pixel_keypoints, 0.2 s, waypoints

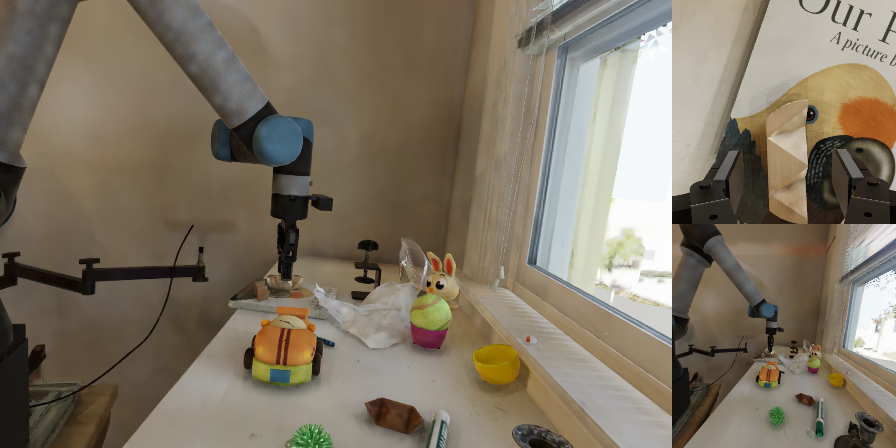R -105 93 849, -9 99 13, 24 15 -96, 48. Camera 267, 9 -99 -13

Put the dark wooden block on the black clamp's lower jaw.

R457450478450534476455544482
